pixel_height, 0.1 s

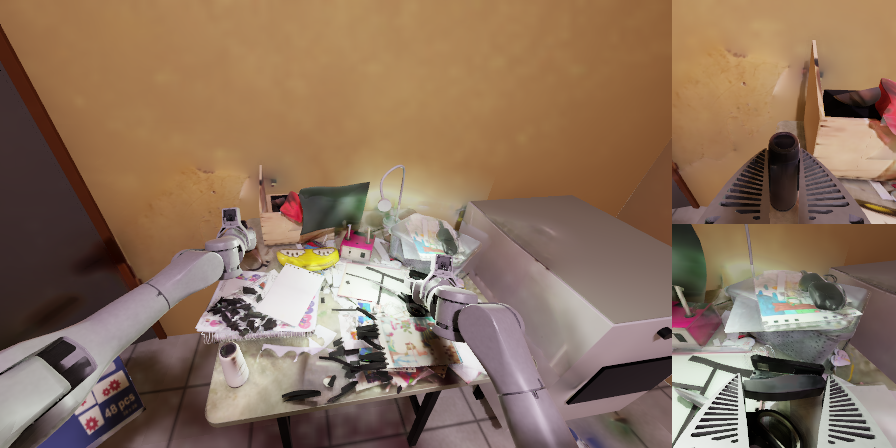R 281 589 576, 19 60 78, 97 0 -23, 107. L -304 531 749, -20 42 88, 97 0 22, 38. Base. Camera 648, 1 55 83, 100 -2 0

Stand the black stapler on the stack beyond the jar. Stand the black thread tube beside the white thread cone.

R426283061500499500490 L242230123500500500462 B500500500
